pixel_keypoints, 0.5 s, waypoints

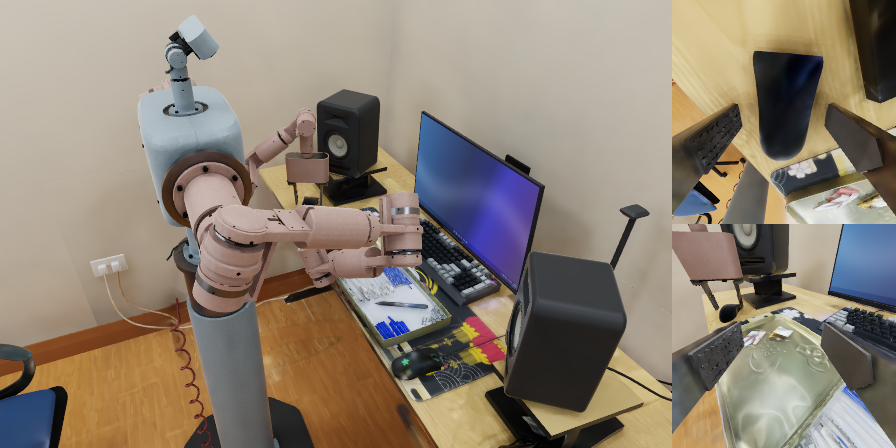R 40 29 1447, 21 -32 93, 98 13 -17, 75. L -100 -86 1758, 0 82 57, 100 3 -5, 82. Camera 953, 0 -83 -56

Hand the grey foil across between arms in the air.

R505536500497511501531517499 L472412492486457492460455492
